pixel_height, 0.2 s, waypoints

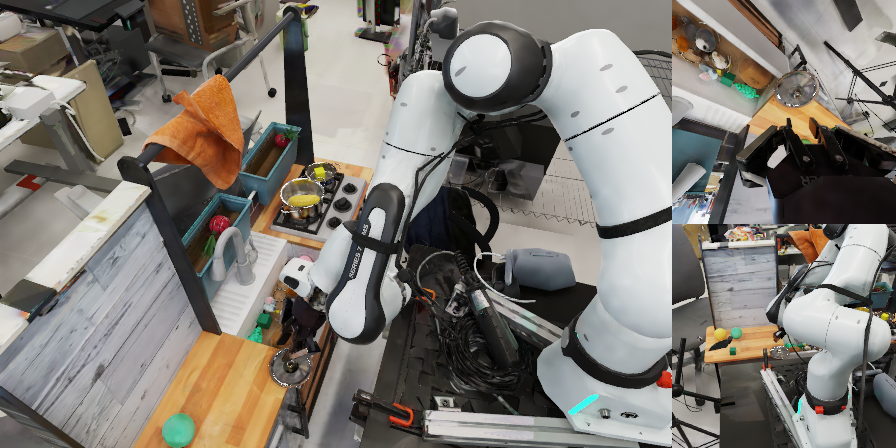R -106 840 441, -45 87 -20, 39 -1 -92, 38. Camera 926, 0 72 69, 100 0 0

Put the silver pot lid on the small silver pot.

R288357049501500500501
